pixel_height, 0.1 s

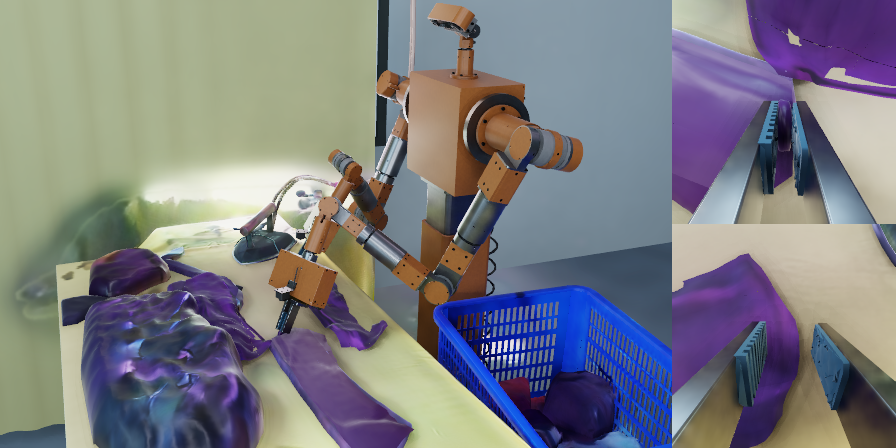R -96 818 1943, -50 86 -8, -15 0 99, 30. L -117 815 1561, -35 88 -32, -66 1 75, 8. Camera 850, 0 34 94, 100 0 0

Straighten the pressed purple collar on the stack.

R301261032500500500499 L283327033500499500492
